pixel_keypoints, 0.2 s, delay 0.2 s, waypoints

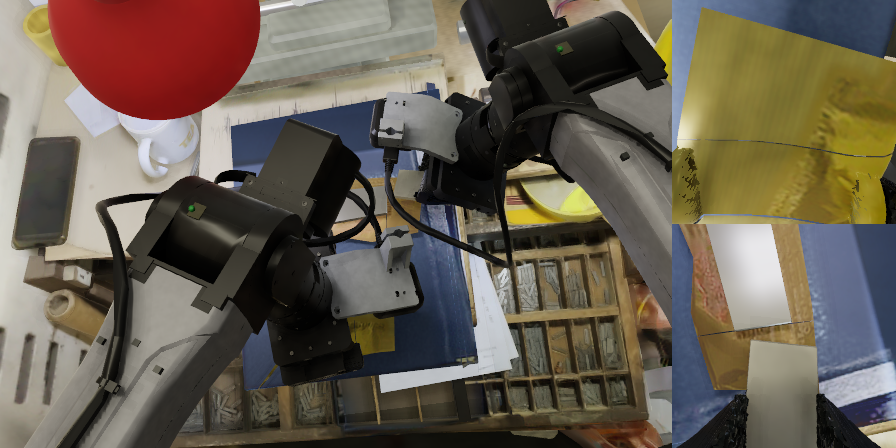R 97 -43 593, -35 26 90, 17 -93 33, 34. L -9 88 551, 23 33 92, 22 90 -38, 83. Camera 710, -15 -35 -92

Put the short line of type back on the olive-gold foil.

R662371500589471502595407499 L458601545505712539485572534
